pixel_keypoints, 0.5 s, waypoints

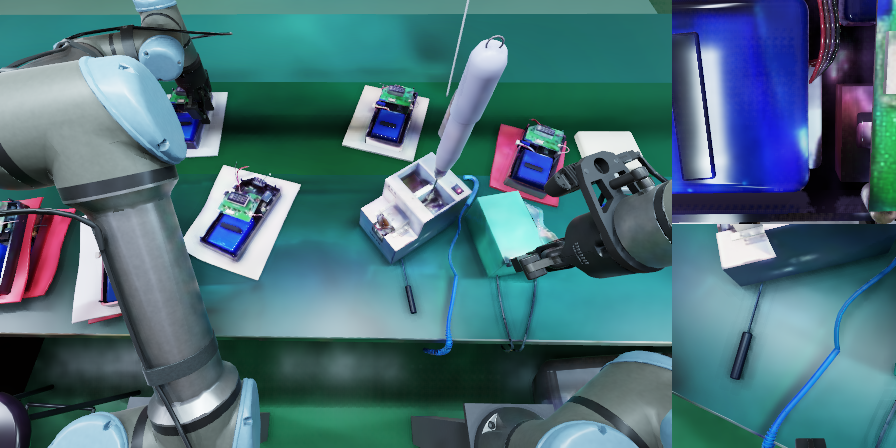R 271 58 515, -21 28 94, 91 -30 29, 0. L -353 -302 965, 1 45 89, 5 -89 45, 46. Camera 745, -1 -46 -89

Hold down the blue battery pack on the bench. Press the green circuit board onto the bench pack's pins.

R737536511665563510673558508 L355273480375315485369345480
